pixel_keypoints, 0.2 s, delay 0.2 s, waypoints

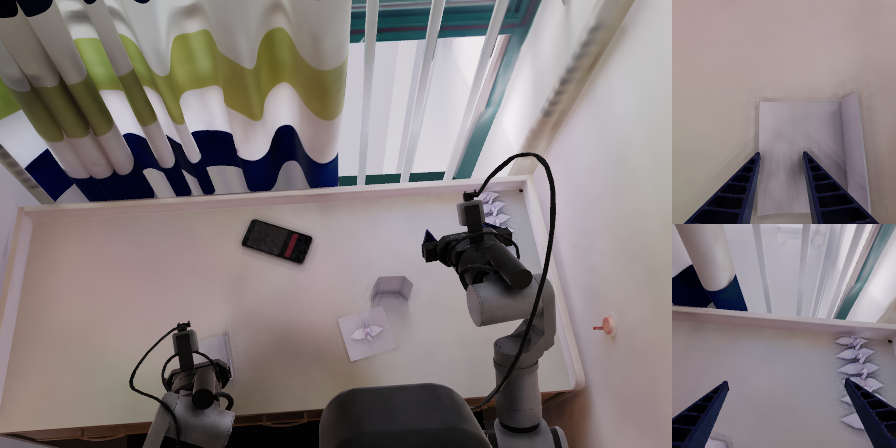R 235 7 1153, -16 -45 88, 98 -19 8, 103. L -282 295 1213, -18 -14 97, 97 -21 15, 40. Camera 1228, -1 -45 -89

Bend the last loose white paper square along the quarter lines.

L386737506386706504361711494
